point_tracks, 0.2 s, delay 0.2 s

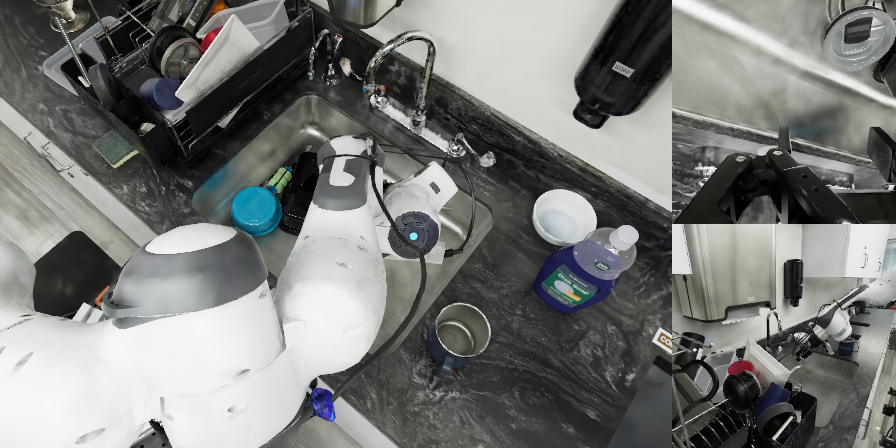R 132 -77 1015, 8 -27 96, -99 -9 5, 60. Camera 899, 0 -45 -89
0: (403.8, 199.3, 0.899)
1: (420.1, 188.2, 1.012)
2: (381.0, 184.8, 1.017)

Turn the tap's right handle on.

0: (452.9, 183.9, 0.806)
1: (468.6, 173.8, 0.916)
2: (425.2, 166.9, 0.923)
